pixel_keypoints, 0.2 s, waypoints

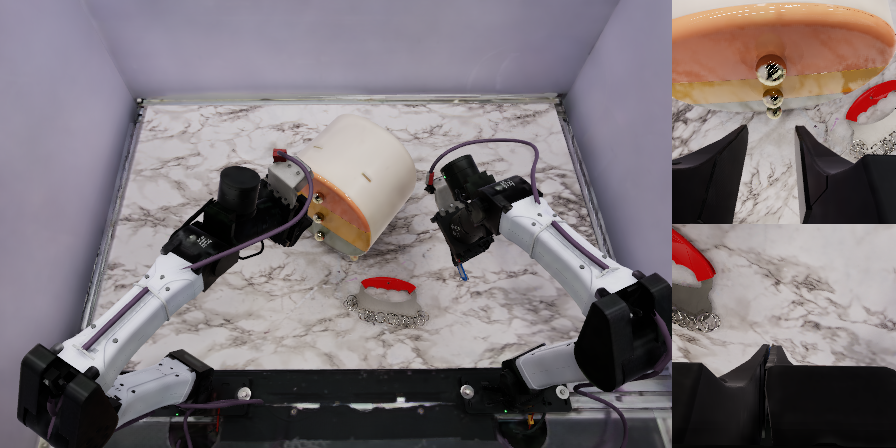R 236 65 935, -11 28 95, 90 -39 22, 3. L -64 -19 878, 62 -32 72, 73 59 -36, 38. Camera 965, 0 -49 -87

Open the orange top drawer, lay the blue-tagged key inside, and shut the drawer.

R644527500615552501623547499 L429500505488479501464450501
